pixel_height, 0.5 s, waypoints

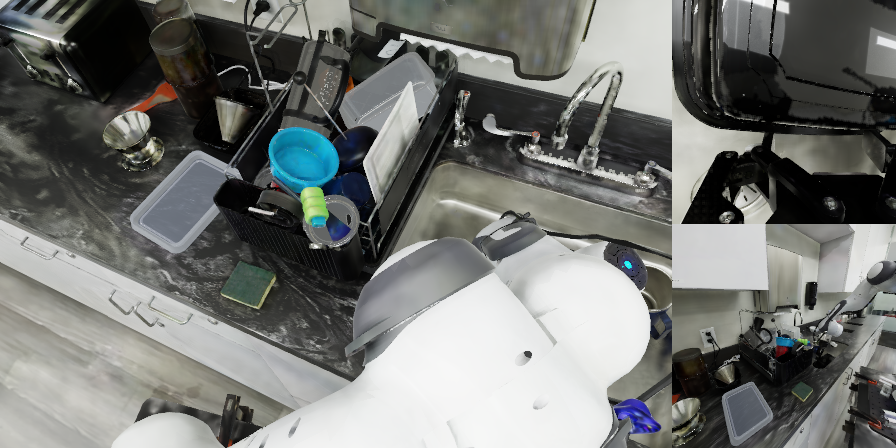R 158 982 401, -33 92 20, -90 -37 23, 83. Camera 1046, -12 83 54, 99 14 0

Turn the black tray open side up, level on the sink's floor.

R494324092494507504499
